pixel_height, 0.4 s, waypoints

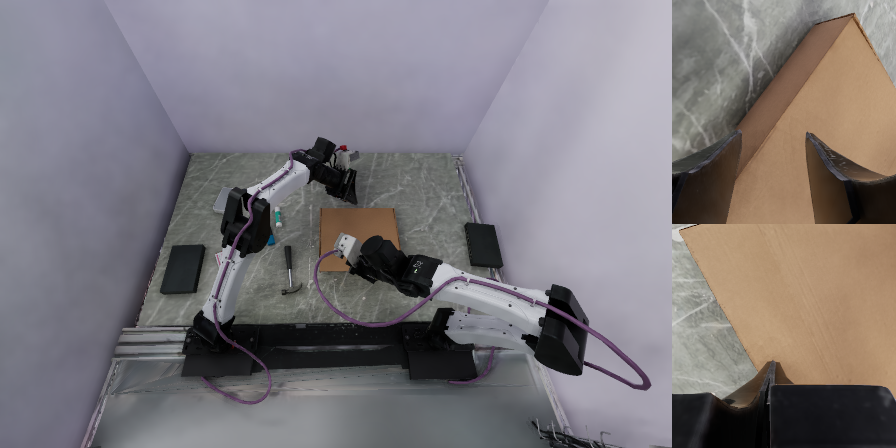R 81 741 311, -52 70 49, 43 -27 86, 0. L 66 758 559, 74 66 12, 57 -53 -63, 49. Camera 855, 2 86 52, 100 -2 0

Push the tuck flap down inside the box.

R357266079509509504500 L352206058502500502501
